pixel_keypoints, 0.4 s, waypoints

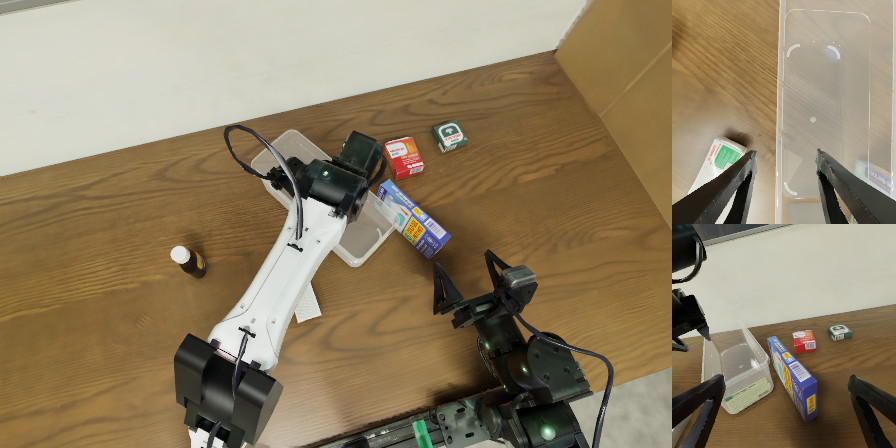R 211 65 598, -29 -85 45, 95 -18 27, 95. L -47 -25 677, -29 1 96, 67 -71 21, 44. Camera 766, 0 -36 -93

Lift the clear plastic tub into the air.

R663666500 L478481611476470594451504591
